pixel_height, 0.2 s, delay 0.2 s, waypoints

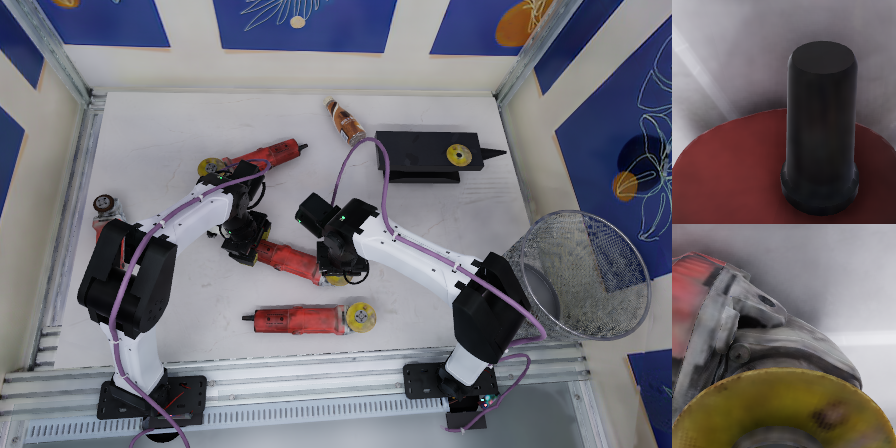R 81 839 256, 2 100 0, 100 -2 4, 26. L -102 896 318, 25 96 -10, 34 1 94, 49. Camera 925, 8 91 40, 100 -9 0

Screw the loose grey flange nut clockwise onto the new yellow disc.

R339269087500515500474 L258249030501500500458
